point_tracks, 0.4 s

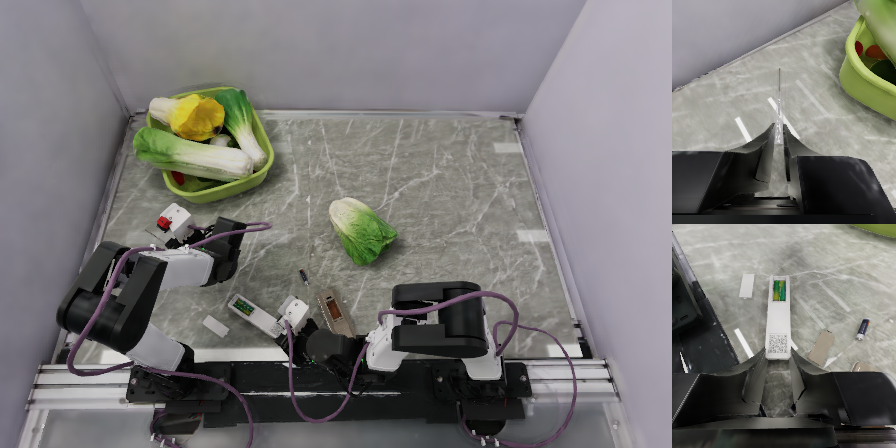R -118 236 964, -80 -27 54, 54 -71 45, 35. L -356 62 1016, -79 -25 57, 55 -70 46, 14. Camera 969, 3 -51 -86
0: (325.1, 356.3, 0.899)
1: (274.0, 343.1, 0.951)
2: (288.9, 322.5, 0.976)
10: (213.3, 267.0, 0.948)
11: (185.4, 245.9, 1.023)
12: (174.8, 256.7, 1.008)

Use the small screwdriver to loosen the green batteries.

0: (325.1, 356.3, 0.899)
1: (275.7, 340.8, 0.954)
2: (287.4, 324.7, 0.973)
10: (210.2, 259.2, 0.889)
11: (190.8, 252.9, 0.986)
12: (184.5, 259.6, 0.977)
